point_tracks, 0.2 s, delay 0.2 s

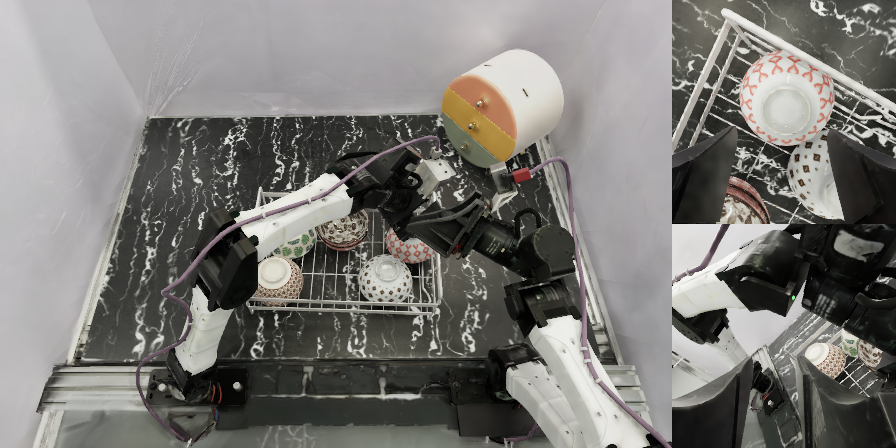R 134 -4 737, -85 -51 12, 29 -28 92, 35. L 153 -13 949, 62 16 77, 42 76 -49, 72. Camera 960, -2 -52 -85
0: (483.3, 259.2, 0.724)
1: (415.9, 226.2, 0.712)
2: (419.9, 217.0, 0.763)
10: (377.4, 207.1, 0.856)
11: (419.6, 234.6, 0.926)
12: (398.0, 201.7, 0.971)

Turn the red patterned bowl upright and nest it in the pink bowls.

0: (483.3, 259.1, 0.723)
1: (415.8, 226.3, 0.711)
2: (419.9, 217.0, 0.763)
10: (383.6, 208.5, 0.869)
11: (425.2, 236.0, 0.937)
12: (405.0, 202.8, 0.982)
